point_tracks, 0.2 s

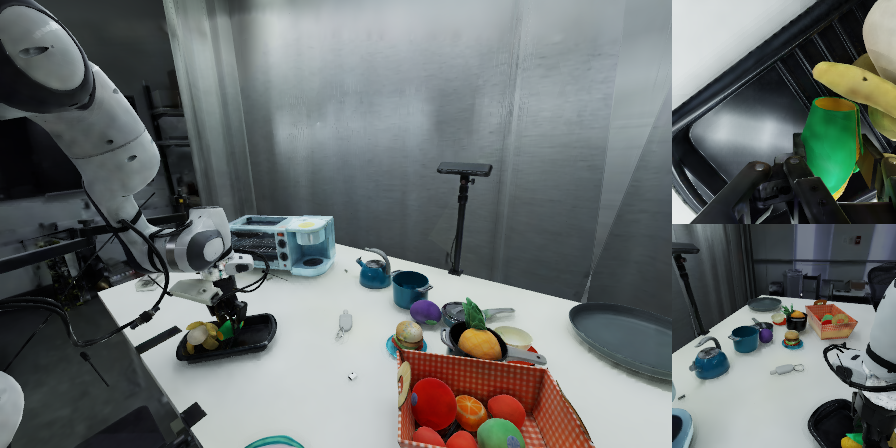R -293 288 759, 6 95 29, -90 -7 43, 41. Camera 515, -7 -96 -29
0: (222.5, 289.8, 0.724)
1: (238.7, 330.7, 0.746)
2: (222.4, 325.5, 0.772)

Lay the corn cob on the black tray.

0: (225.2, 291.3, 0.735)
1: (243.0, 332.1, 0.754)
2: (223.4, 326.1, 0.785)
